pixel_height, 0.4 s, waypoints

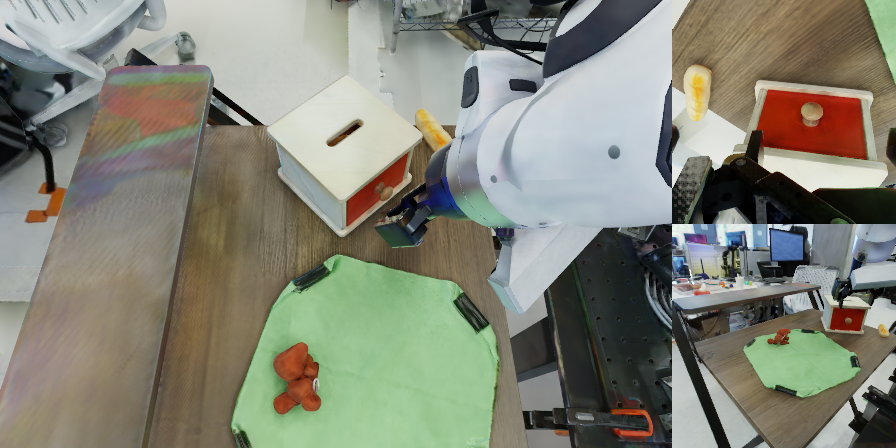R 88 433 257, -20 88 43, -73 15 -67, 88. Camera 562, -1 89 45, 100 1 0

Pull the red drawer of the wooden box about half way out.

R411188131502500501500
